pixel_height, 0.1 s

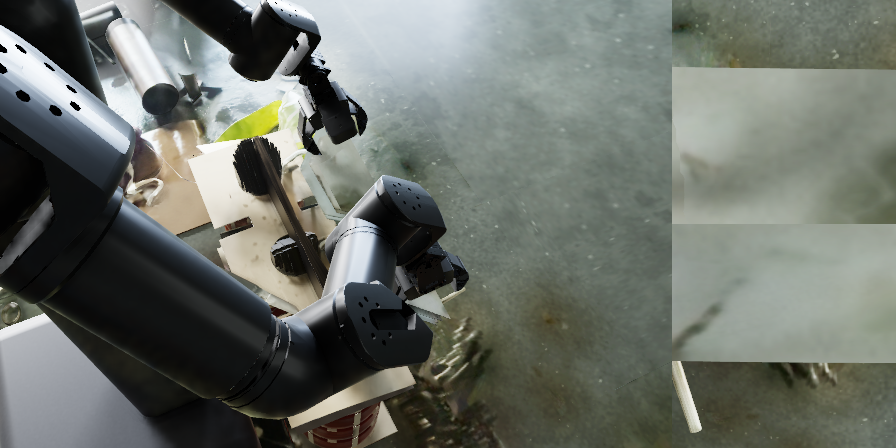R 160 918 447, 23 97 7, 90 -24 36, 85. L 8 925 803, 23 97 8, -90 24 -37, 84. Camera 974, 0 84 55, 100 0 0

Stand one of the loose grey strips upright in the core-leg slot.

R431299057501500500499 L339143048500500500499
